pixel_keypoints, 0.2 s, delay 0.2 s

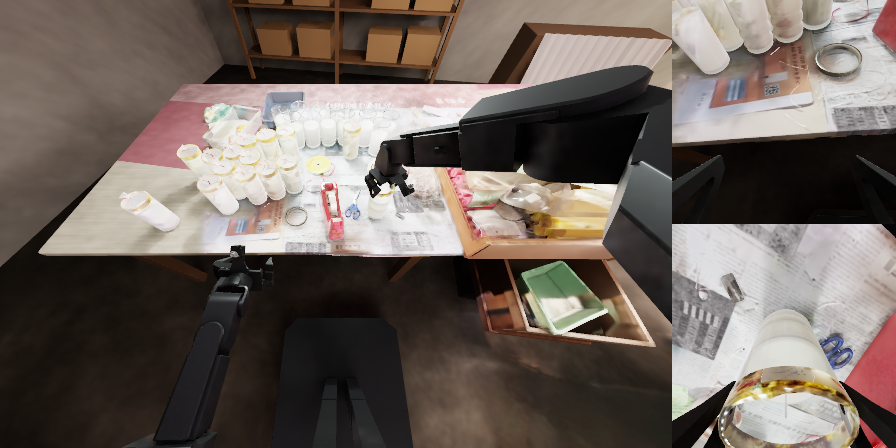R 161 -116 654, 1 52 85, -87 42 -25, 79. L -248 107 558, -8 -42 91, 99 8 12, 99. Base. Camera 638, 0 -51 -86

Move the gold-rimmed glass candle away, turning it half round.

R554407497553444490539454506 L401598500438556500396552500 B500500500
